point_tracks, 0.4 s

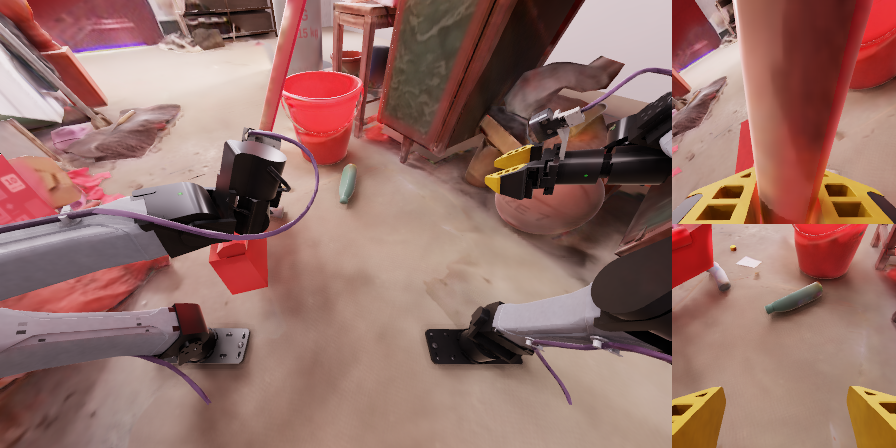R 332 -111 420, -68 -14 72, 64 -58 50, 70. L -172 -116 436, -25 -60 76, 89 16 42, 23. Camera 549, 1 -63 -78
0: (588.1, 167.1, 0.334)
1: (491.1, 180.8, 0.398)
2: (502.1, 161.1, 0.443)
10: (252.0, 197.8, 0.345)
11: (266.1, 172.4, 0.445)
12: (245.0, 166.9, 0.427)

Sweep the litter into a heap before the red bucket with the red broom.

10: (242.8, 197.6, 0.348)
11: (239.5, 172.8, 0.437)
12: (229.1, 171.1, 0.425)
